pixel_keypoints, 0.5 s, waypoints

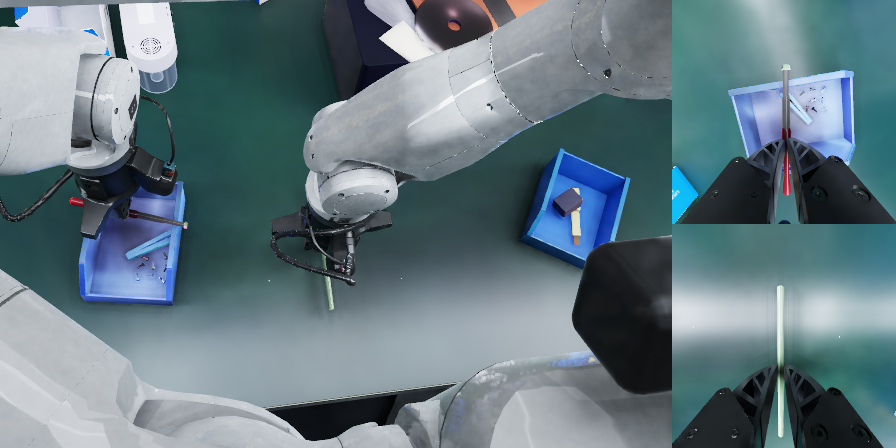R -17 25 878, -13 39 91, -98 7 -17, 7. L -270 -18 816, -13 39 91, -17 90 -41, 10. Camera 843, 13 -39 -91

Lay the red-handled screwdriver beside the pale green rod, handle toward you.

R498475511493528509479529510 L269412500286490502290469497
